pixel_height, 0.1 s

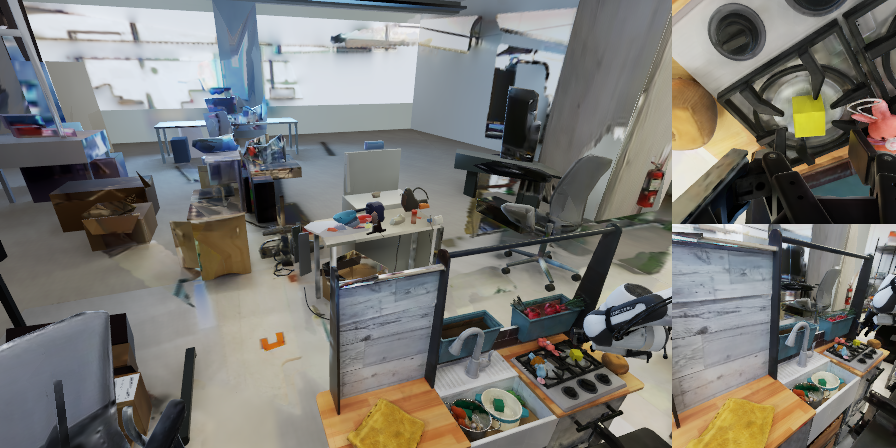R 885 871 866, 7 94 32, -96 -2 26, 50. Camera 972, 0 41 91, 100 0 0

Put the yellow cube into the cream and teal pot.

R583346096503498498499
